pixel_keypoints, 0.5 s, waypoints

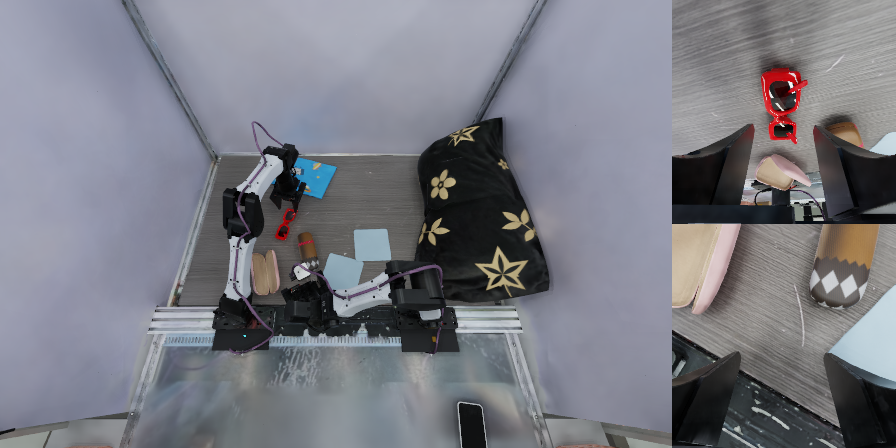R -106 228 922, -39 -33 86, 87 -43 24, 89. L -190 -67 1061, 4 50 87, 96 21 -16, 65. Camera 954, -1 -50 -87

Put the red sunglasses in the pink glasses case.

R481631500456610501482589499 L448453524463483524443475522
